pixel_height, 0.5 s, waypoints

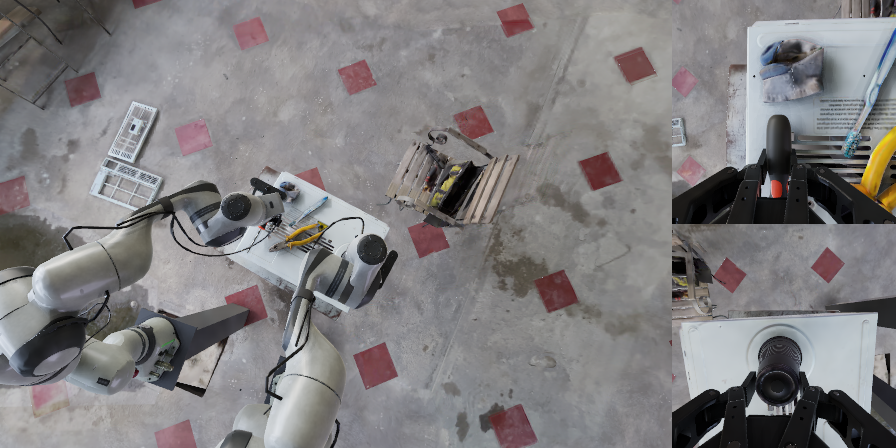R 58 1039 52, -6 100 -2, -50 -5 -86, 54. L -238 1092 205, 3 99 13, 89 4 -46, 28. Camera 1432, 0 99 16, 100 0 0

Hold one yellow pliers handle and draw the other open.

R354258418500500500508 L267215360500500500518
